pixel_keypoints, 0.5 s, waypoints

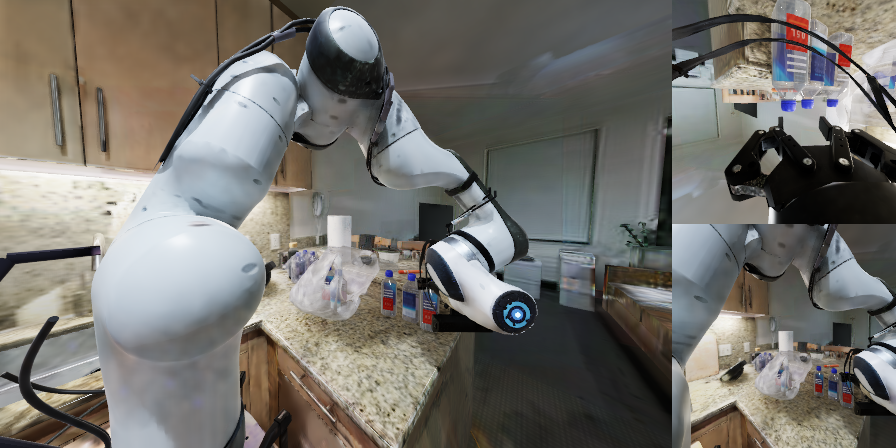R 318 190 629, 12 16 98, -99 2 12, 60. Camera 422, -1 -100 -6

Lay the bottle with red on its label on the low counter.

R606596607607587582581584591
